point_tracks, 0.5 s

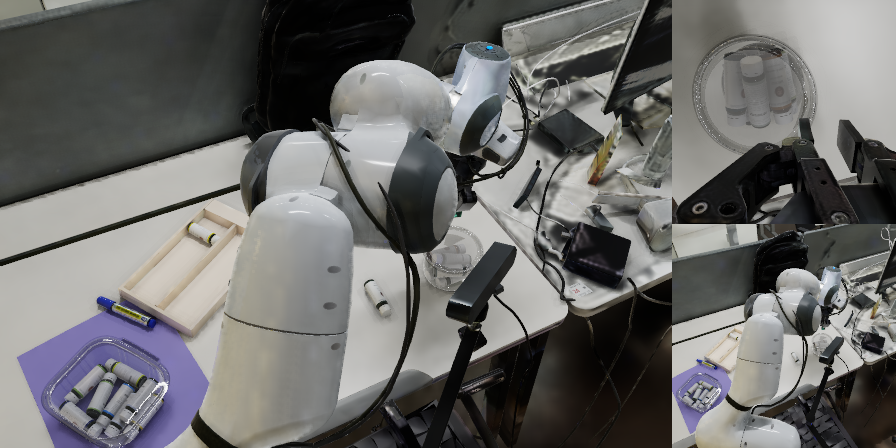R 230 -34 1190, -1 67 74, -10 -74 67, 22. Camera 1002, 0 -66 -75
0: (464.8, 160.1, 1.101)
1: (457.0, 214.2, 1.177)
2: (452.1, 198.8, 1.204)

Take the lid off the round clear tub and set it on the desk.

0: (456.4, 176.7, 1.128)
1: (449.6, 228.4, 1.204)
2: (444.8, 212.6, 1.232)
